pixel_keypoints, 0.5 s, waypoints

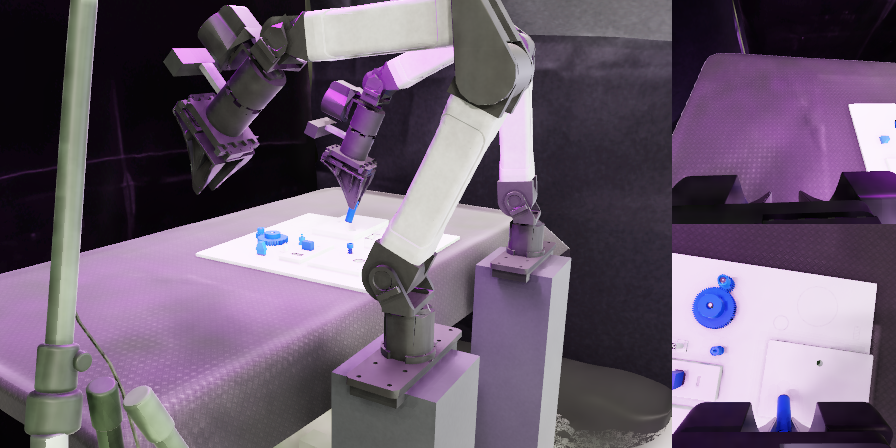R 39 -44 1365, -36 85 39, 40 -24 88, 13. L -182 -55 935, -63 54 56, 53 -23 82, 28. Camera 382, 0 -97 -25

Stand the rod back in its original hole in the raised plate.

R541397503519477505523474497 L420363500383437498361446502
